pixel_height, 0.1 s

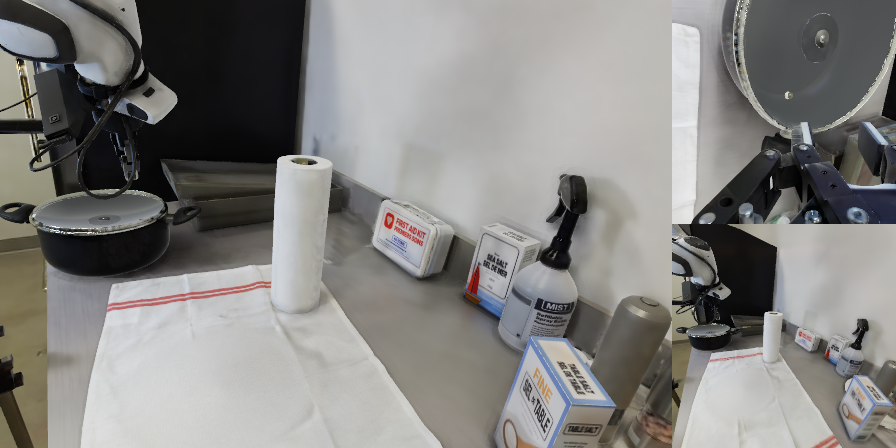R -368 223 721, -20 85 48, -49 -51 70, 39. Camera 448, 4 39 92, 100 -9 0

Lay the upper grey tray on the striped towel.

R149166216496503491501
